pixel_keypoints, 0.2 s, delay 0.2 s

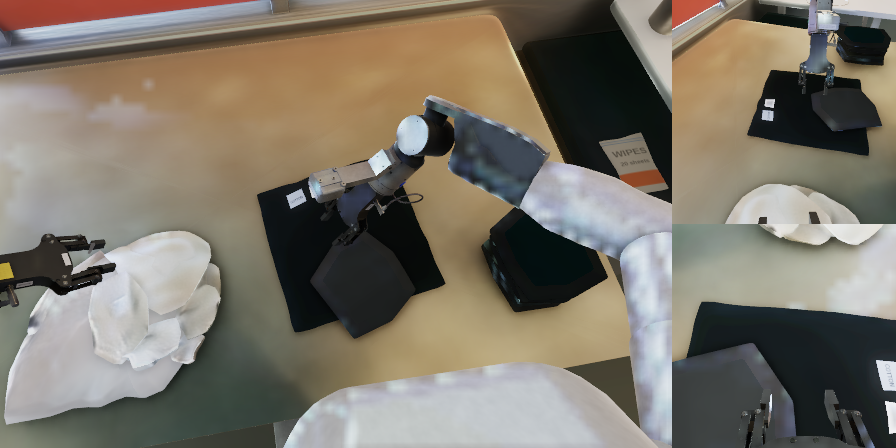R -4 7 819, -54 55 64, -39 -83 38, 49. L -358 49 650, 67 -13 73, 52 78 -34, 38. Camera 840, 0 -40 -92

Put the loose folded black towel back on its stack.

R544450516517530517500482518 L168574500272574499258524501
